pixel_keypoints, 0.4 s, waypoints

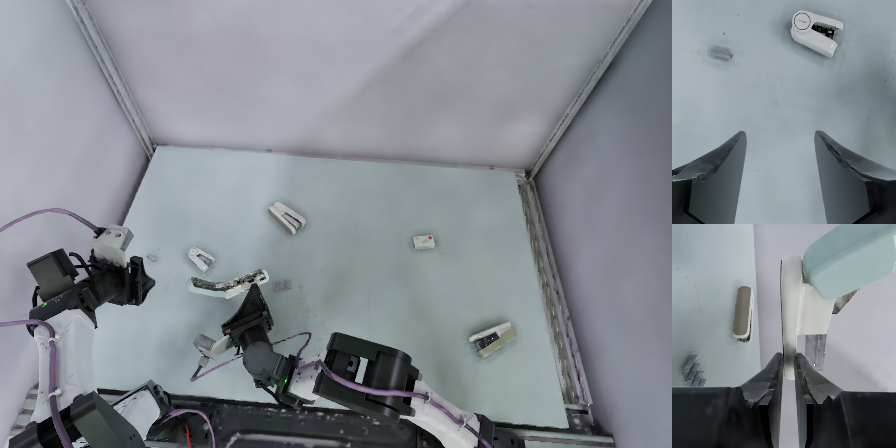R -183 147 893, -45 -75 48, 3 -55 -83, 9. L -420 117 868, 19 -30 93, 97 19 -14, 50. Camera 938, 2 -54 -84

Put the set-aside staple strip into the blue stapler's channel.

R438672501418603496416597504 L262612573314561544283546540
